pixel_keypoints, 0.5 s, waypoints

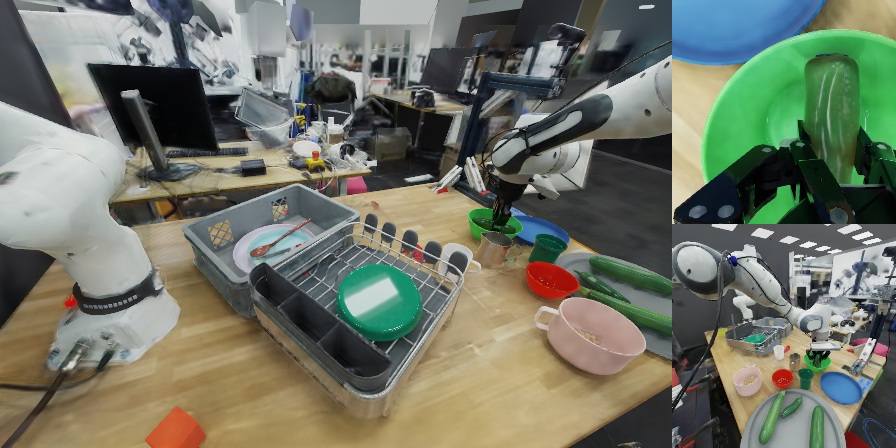R 509 12 865, -1 85 53, -37 49 -79, 32. Camera 520, 2 -83 -55

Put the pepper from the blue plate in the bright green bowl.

R669456505655500502656511512
